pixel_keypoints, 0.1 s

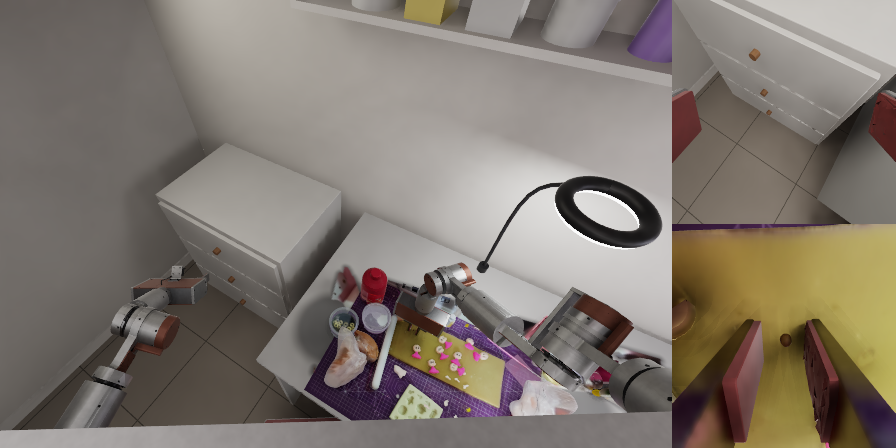R 256 347 1054, 2 65 76, 85 39 -35, 19. L -424 158 935, -1 -11 99, 100 -1 1, 84. Base. Camera 1053, -1 -64 -77

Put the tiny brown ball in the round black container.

R584632500573652498580659502 L336600500374580500338581500
